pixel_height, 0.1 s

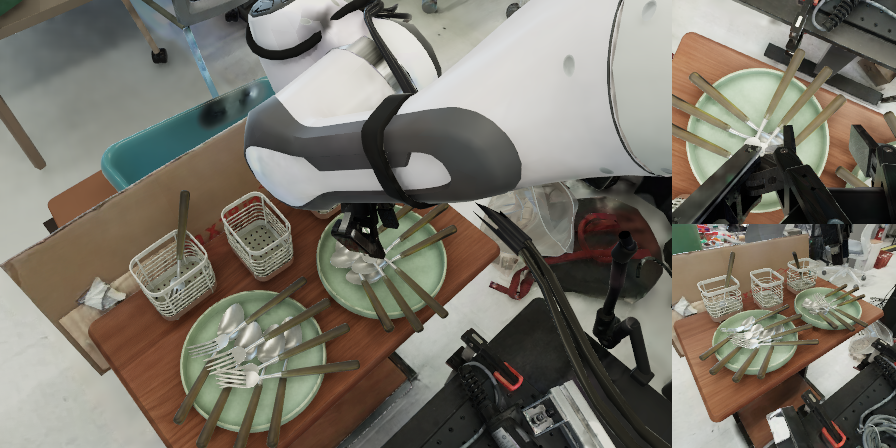R 61 623 390, 32 94 -14, -41 0 -91, 46. Camera 822, 0 84 55, 100 0 0

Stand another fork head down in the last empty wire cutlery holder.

R421258185507525512499
